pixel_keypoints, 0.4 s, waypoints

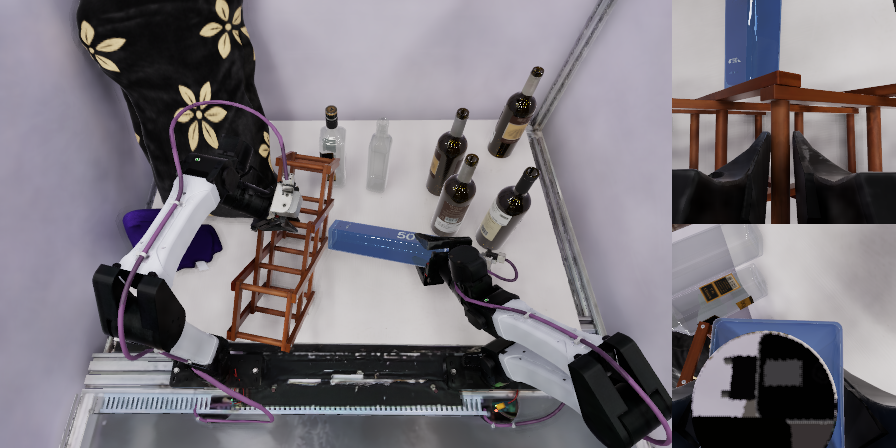R 200 56 965, -20 -47 86, -2 88 47, 60. L -86 1 858, 82 34 46, -20 92 -33, 12. Camera 968, -3 -49 -87

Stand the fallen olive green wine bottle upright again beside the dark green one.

R601572495582516502579536483 L407470500458507502460494498
